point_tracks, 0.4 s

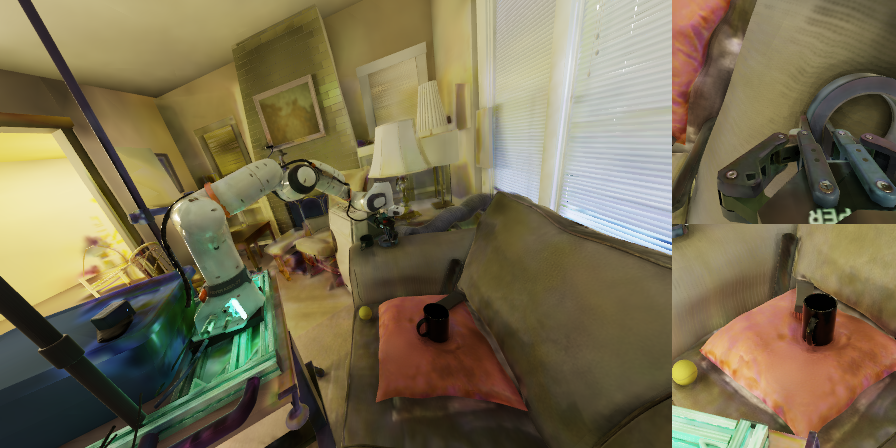R 309 104 1084, 25 91 33, -23 -27 93, 17. Camera 797, -25 -91 -34
0: (388.5, 223.1, 1.044)
1: (393.8, 244.2, 1.067)
2: (390.4, 241.8, 1.101)

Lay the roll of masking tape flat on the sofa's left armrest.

0: (388.5, 223.1, 1.044)
1: (394.8, 245.1, 1.056)
2: (389.4, 241.1, 1.112)
